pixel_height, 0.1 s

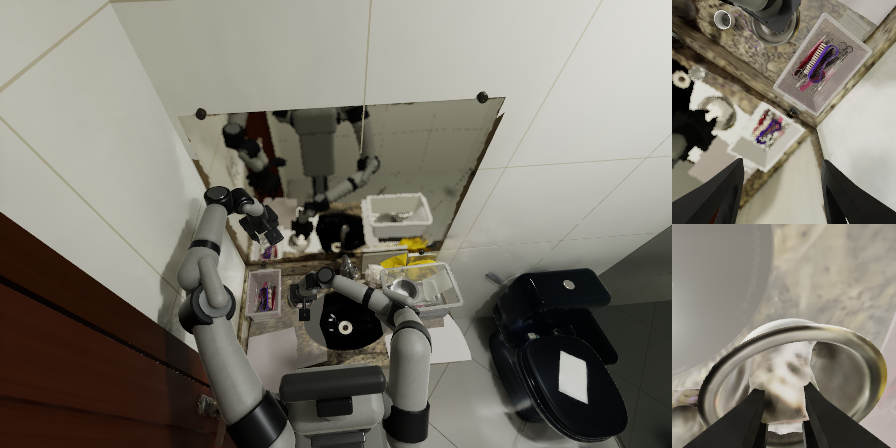R -156 1130 497, -17 98 10, -98 -15 -11, 19. L -242 765 553, 0 100 0, -77 0 -64, 48. Camera 1182, -1 79 62, 100 2 0

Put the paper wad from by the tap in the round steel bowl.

R302299049502499500497 L265236416500500500501
